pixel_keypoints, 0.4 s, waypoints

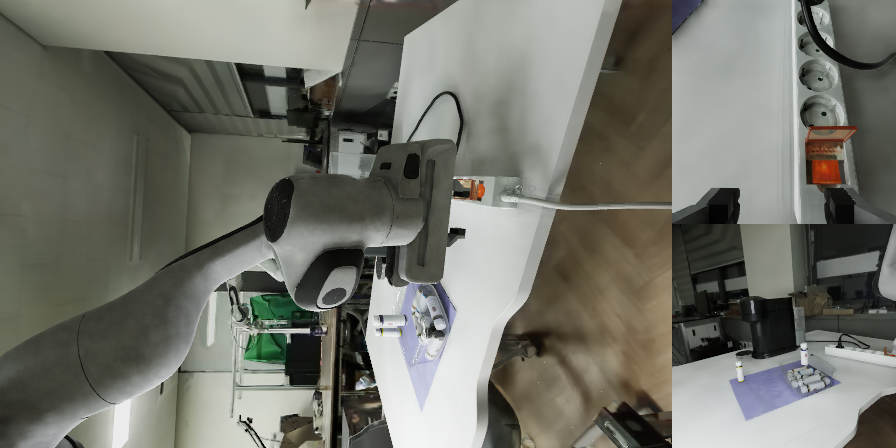R 184 -17 488, 88 -1 47, 6 -99 -13, 47. Camera 315, -99 -4 -11

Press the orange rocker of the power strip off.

R570476543627510538632442537
